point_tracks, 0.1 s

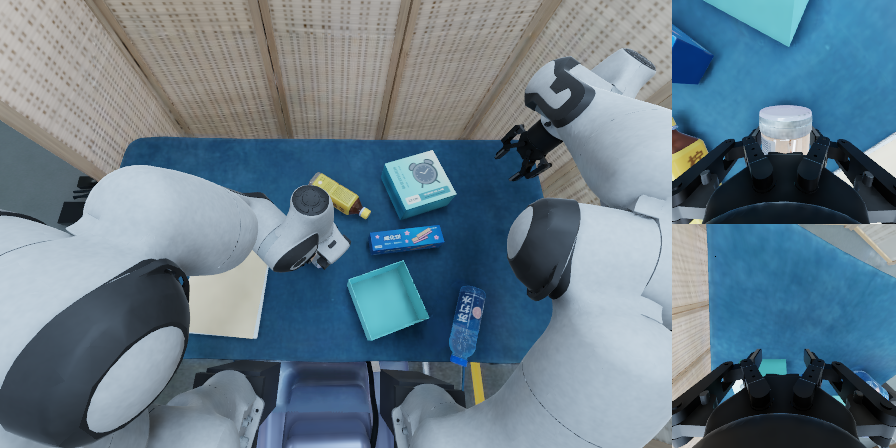R 477 -161 829, -24 43 87, 33 88 -35, 67. L -54 77 855, -2 37 93, -70 65 -28, 67. Camera 857, 1 -36 -93
0: (543.6, 136.8, 0.724)
1: (499.1, 154.0, 0.844)
2: (515.5, 179.2, 0.814)
10: (315.6, 236.9, 0.744)
11: (306.3, 261.2, 0.843)
12: (328.0, 240.7, 0.867)

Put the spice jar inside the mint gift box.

0: (543.7, 136.9, 0.724)
1: (499.1, 153.9, 0.844)
2: (515.4, 179.2, 0.814)
10: (315.9, 236.8, 0.745)
11: (312.2, 255.7, 0.851)
12: (323.7, 244.5, 0.863)
